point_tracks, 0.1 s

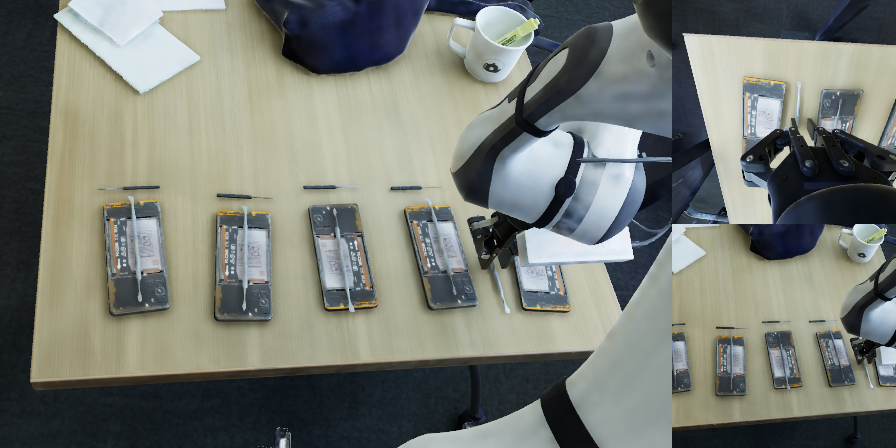R 215 47 1028, -20 55 81, -97 3 -26, 25. Camera 850, 19 -54 -82
0: (531.3, 208.4, 0.930)
1: (510.2, 257.9, 1.033)
2: (480.0, 259.4, 1.022)

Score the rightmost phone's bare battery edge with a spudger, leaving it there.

0: (528.6, 210.5, 0.942)
1: (508.3, 258.7, 1.045)
2: (478.7, 260.3, 1.034)
